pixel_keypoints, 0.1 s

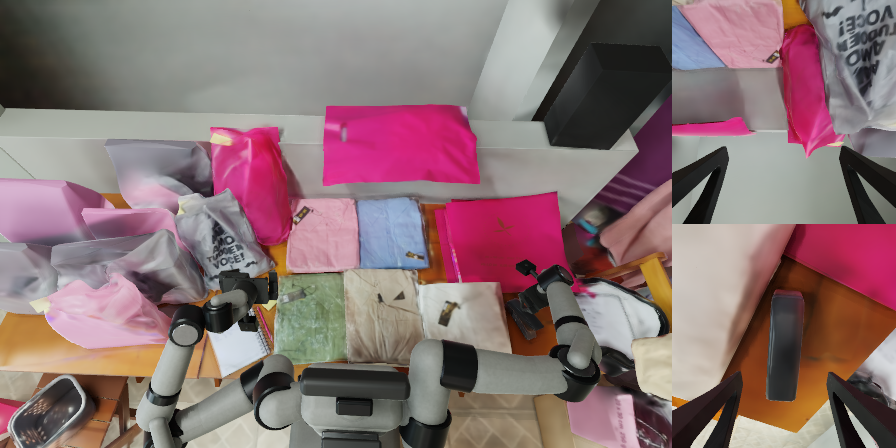R 608 245 1158, 1 52 85, 91 -37 22, 67. L -202 124 941, 5 -34 94, -100 -2 5, 89. Camera 1246, -1 -53 -85

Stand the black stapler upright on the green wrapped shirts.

R718596501690624502710611499
